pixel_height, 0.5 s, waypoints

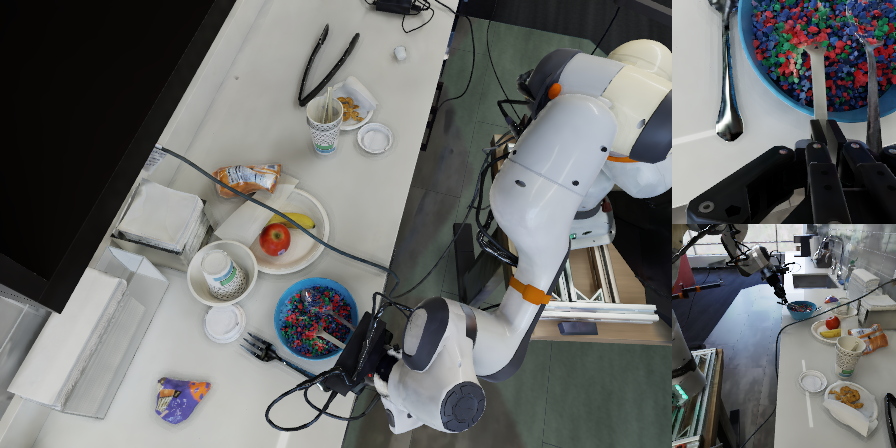R 26 947 188, -40 84 37, 53 -12 84, 8. Camera 1027, -1 90 45, 100 1 0

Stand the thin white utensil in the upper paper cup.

R360344147501500500492
